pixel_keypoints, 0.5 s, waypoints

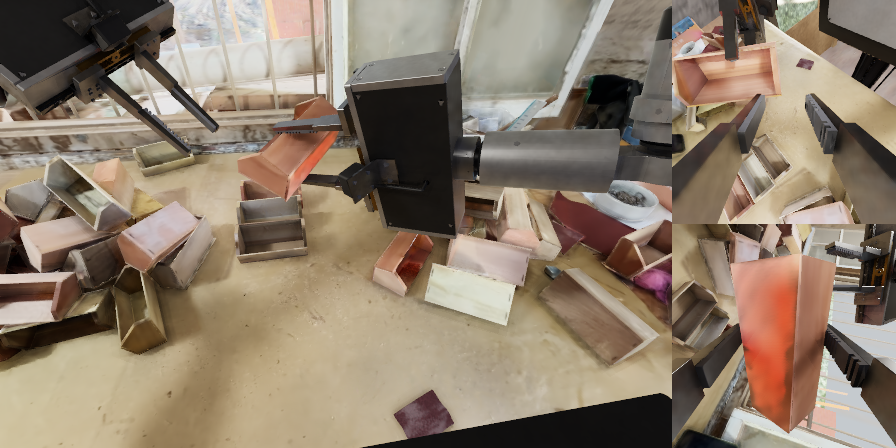R -43 -78 360, -85 -13 51, -29 -70 -65, 62. L -147 -95 330, 70 66 27, -51 73 -45, 33. Base. Head -9 43. Camera 446, -1 -73 -68

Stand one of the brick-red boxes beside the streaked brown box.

R535395468439401418425353481 L225210467317368421359319447 B500500501 E500500
